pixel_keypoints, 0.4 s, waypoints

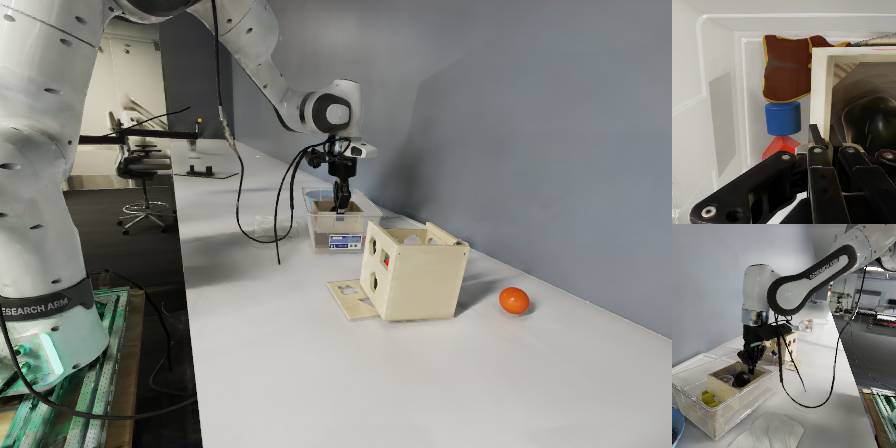R 11 -22 915, -5 95 31, -18 -32 93, 6. Camera 344, 5 -95 -31

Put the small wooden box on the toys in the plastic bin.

R507426503505491506504488498
